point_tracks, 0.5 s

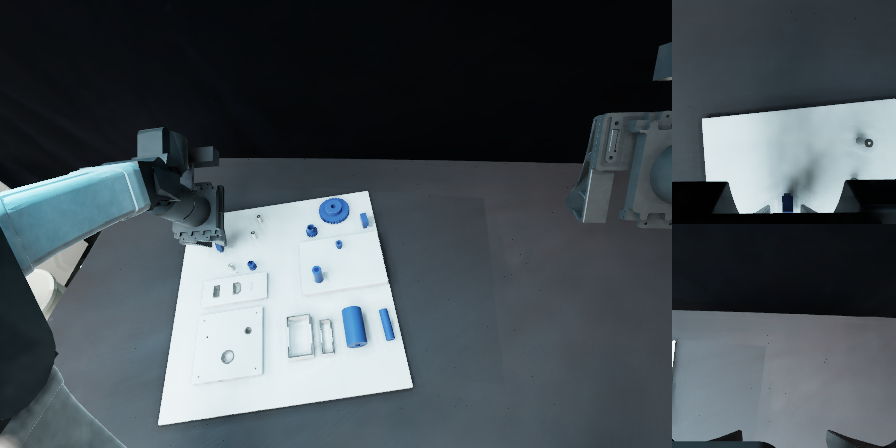R 309 -22 380, 12 -23 96, 99 1 -12, 73. L -229 37 643, 7 18 98, 100 -7 -6, 26. Camera 561, -9 -56 -82
0: (709.5, 232.0, 0.264)
1: (564.5, 204.5, 0.386)
2: (654.6, 205.0, 0.374)
10: (184.4, 233.7, 0.525)
11: (228.2, 242.4, 0.642)
12: (204.7, 244.0, 0.644)

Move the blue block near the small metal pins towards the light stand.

0: (709.4, 232.1, 0.264)
1: (564.5, 204.6, 0.386)
2: (654.6, 205.1, 0.374)
10: (173.3, 225.1, 0.494)
11: (214.5, 233.3, 0.612)
12: (203.8, 234.0, 0.614)
